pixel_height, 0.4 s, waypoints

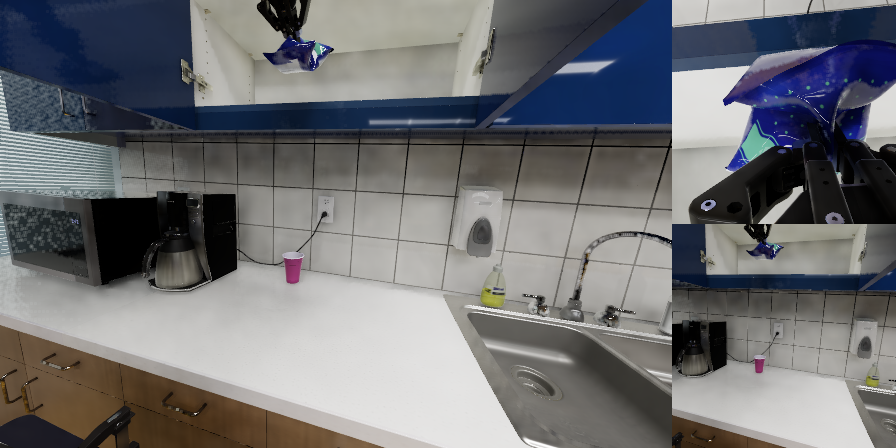R -120 -349 594, 23 69 69, -94 -1 33, 11. Camera 409, 1 16 99, 100 -6 0

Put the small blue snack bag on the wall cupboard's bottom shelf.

R312082730498501499499
